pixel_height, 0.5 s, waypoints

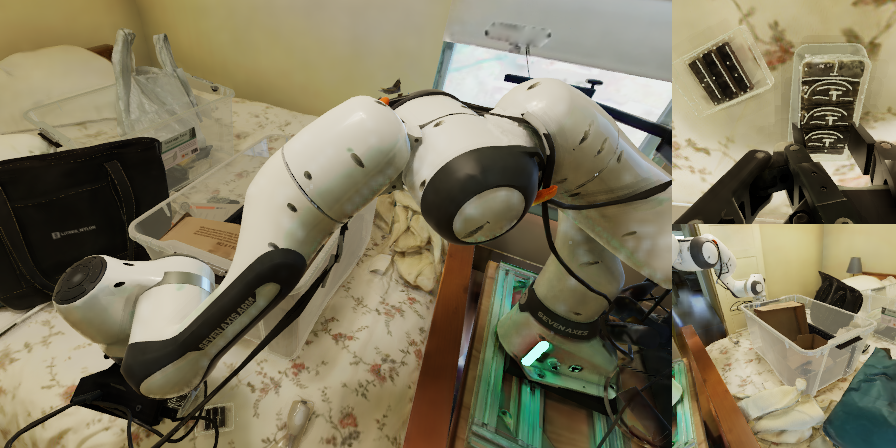R -249 665 341, 12 98 15, -97 8 24, 36. Camera 716, 3 62 79, 100 -5 0

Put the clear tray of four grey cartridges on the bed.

R184385041502502504528
